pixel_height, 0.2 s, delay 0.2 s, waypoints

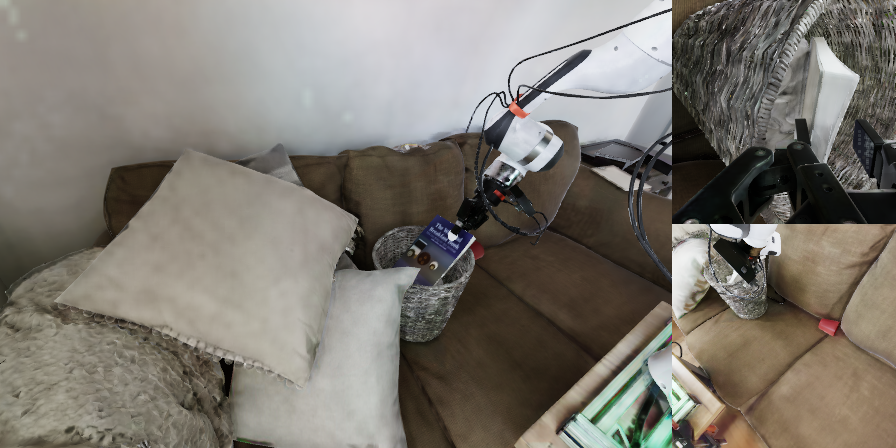R 378 518 751, -53 79 -32, -67 -62 -41, 35. Camera 832, 3 56 83, 100 -6 0

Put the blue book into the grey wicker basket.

R459233314500501499501
